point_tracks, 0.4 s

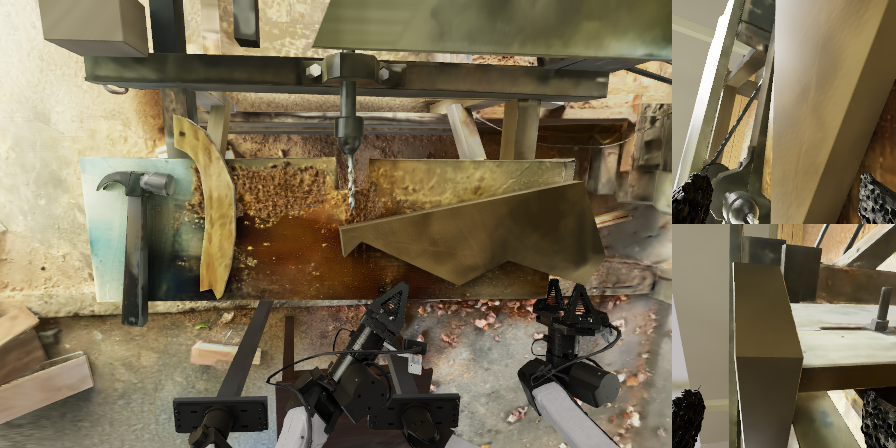R 493 135 748, 7 -100 0, -3 0 100, 78. L 120 127 656, 57 -79 21, 6 29 95, 72. Camera 708, 3 19 -98
0: (562.4, 342.9, 0.748)
1: (583.0, 291.4, 0.699)
2: (551.2, 283.2, 0.797)
10: (364.2, 346.7, 0.631)
11: (397.1, 294.0, 0.700)
12: (402.9, 288.8, 0.612)

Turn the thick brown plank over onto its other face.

0: (570.4, 326.2, 0.741)
1: (589.2, 272.8, 0.700)
2: (562.8, 267.4, 0.780)
10: (364.2, 346.7, 0.631)
11: (397.1, 294.0, 0.700)
12: (402.9, 288.8, 0.613)
